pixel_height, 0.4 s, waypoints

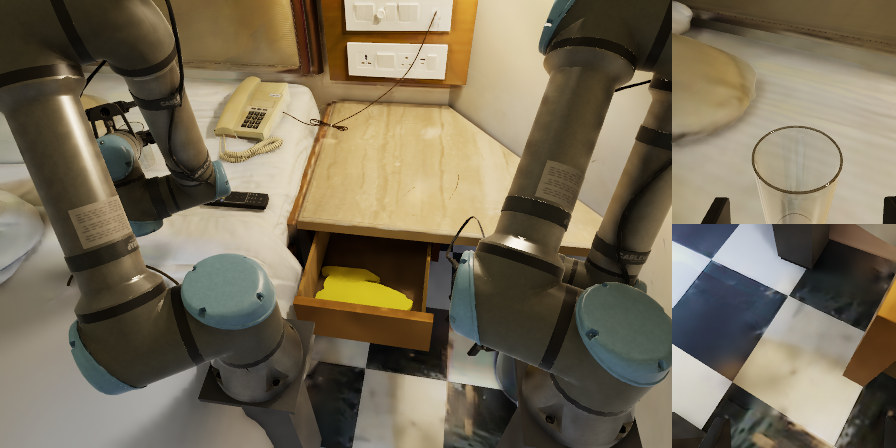R 194 952 502, -45 86 -24, -35 8 93, 88. L -538 658 894, -31 46 83, 94 0 35, 88. Camera 1023, -6 74 67, 100 8 0

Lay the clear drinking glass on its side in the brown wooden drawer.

R459338071500500500500 L138146310500500500500
